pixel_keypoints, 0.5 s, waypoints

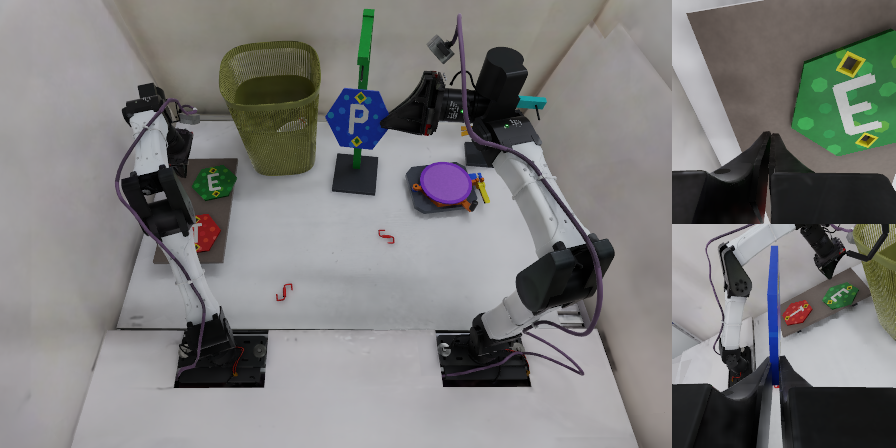R 95 -196 712, -99 -12 9, 14 -54 83, 6. L -420 -145 1050, -1 26 96, 99 13 -2, 0. Camera 943, 0 -50 -87

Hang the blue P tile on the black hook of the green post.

R610337535548330536549325527 L330393500352423500345421500
